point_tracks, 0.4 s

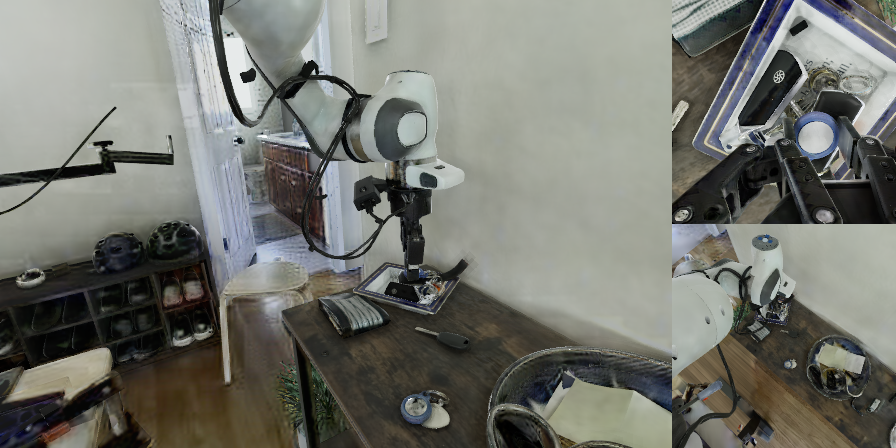R 144 87 682, 7 94 32, 6 -33 94, 35. Camera 370, -7 -94 -33
0: (410.5, 209.4, 0.643)
1: (413.0, 276.0, 0.656)
2: (409.1, 263.2, 0.708)

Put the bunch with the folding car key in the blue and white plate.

0: (410.1, 209.1, 0.645)
1: (411.4, 271.2, 0.675)
2: (409.9, 266.6, 0.693)
